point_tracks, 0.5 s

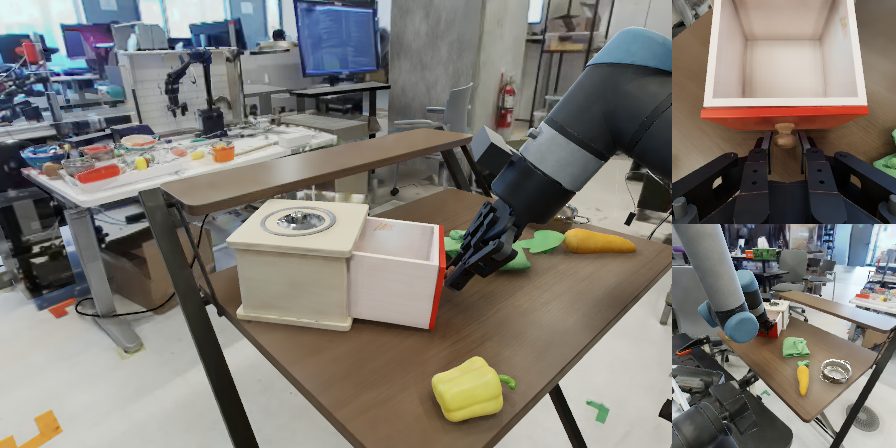R 154 59 529, -48 75 45, 22 -39 89, 22. Camera 322, -4 -92 -39
0: (524.9, 196.5, 0.474)
1: (459.8, 279.9, 0.510)
2: (458.6, 263.5, 0.547)

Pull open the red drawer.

0: (527.4, 195.1, 0.474)
1: (462.2, 283.5, 0.499)
2: (460.1, 258.2, 0.556)
